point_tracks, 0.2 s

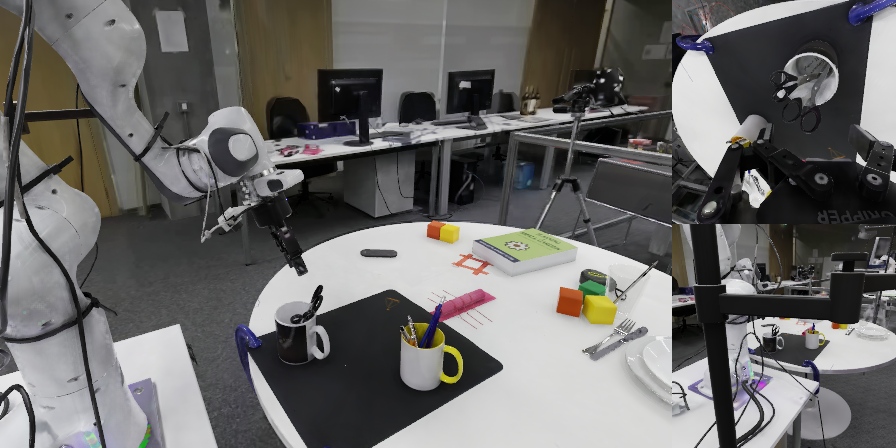R -76 96 820, 39 90 20, -30 -8 95, 86. Camera 583, -2 -93 -37
0: (274.7, 218.2, 0.796)
1: (304.8, 275.9, 0.770)
2: (294.0, 265.9, 0.871)

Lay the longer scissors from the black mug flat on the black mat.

0: (277.9, 222.3, 0.802)
1: (308.7, 279.1, 0.775)
2: (298.3, 268.8, 0.876)
